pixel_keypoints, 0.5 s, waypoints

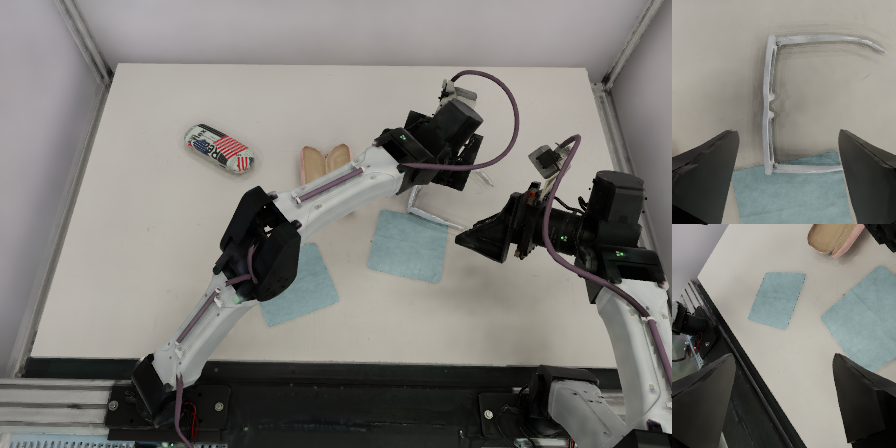R 206 9 826, -83 -29 47, 54 -21 82, 72. L 182 -109 1008, 30 -24 92, 91 36 -20, 75. Camera 938, -1 -49 -87

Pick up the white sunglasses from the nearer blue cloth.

R716548500624520498646499502 L578436543598438549568424539
